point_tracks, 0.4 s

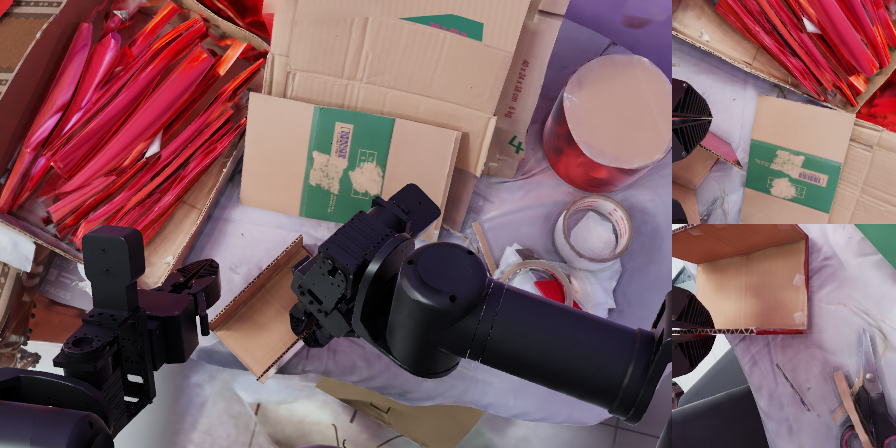R -30 121 1101, -26 44 86, 70 70 -15, 3. L -141 55 1057, 33 -38 86, 94 10 -32, 0. Camera 1177, 0 -20 -98
0: (336.7, 290.4, 0.998)
1: (302.3, 323.0, 1.103)
2: (316.4, 337.5, 1.100)
10: (153.3, 326.3, 0.954)
11: (215.9, 275.6, 1.054)
12: (199.5, 273.5, 1.061)

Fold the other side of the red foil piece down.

0: (336.4, 278.6, 1.001)
1: (310.0, 321.5, 1.103)
2: (325.1, 330.1, 1.101)
10: (171.5, 344.8, 0.958)
11: (231.9, 293.5, 1.059)
12: (215.5, 291.3, 1.066)
